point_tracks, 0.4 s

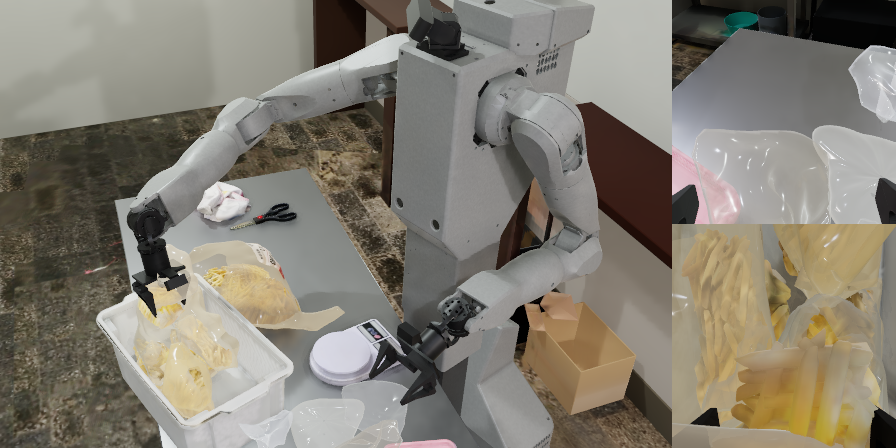R -379 185 1703, 16 91 37, -79 35 -50, 69. L 107 329 1523, -71 64 -29, -64 -43 64, 89. Base. Head -42 63. Camera 1315, 0 -83 -56
0: (155.0, 258.4, 1.658)
1: (186.0, 298.0, 1.725)
2: (150.4, 313.9, 1.680)
10: (429.2, 345.9, 1.557)
11: (371.0, 371.7, 1.558)
12: (407.8, 402.1, 1.488)
base: (0.000, 0.000, 0.000)
head: (-0.731, 1.100)

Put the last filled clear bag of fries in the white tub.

0: (159.5, 275.2, 1.681)
1: (188.7, 313.4, 1.750)
2: (155.0, 329.0, 1.707)
head: (-0.730, 1.101)
